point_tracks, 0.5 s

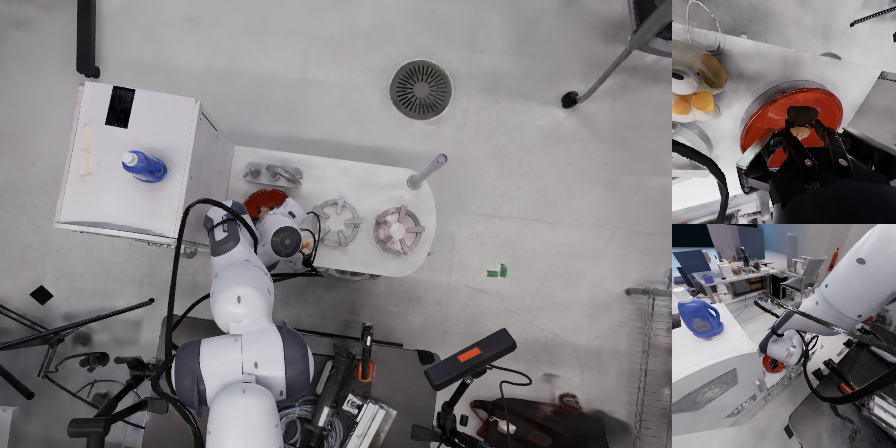R -200 -9 1481, -27 -13 95, -96 2 -27, 46. Camera 1474, 0 -10 -100
0: (270.0, 226.9, 1.367)
1: (275.1, 220.5, 1.490)
2: (251.0, 221.1, 1.472)

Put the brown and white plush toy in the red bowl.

0: (273.1, 233.8, 1.308)
1: (277.9, 227.5, 1.431)
2: (252.9, 228.1, 1.413)
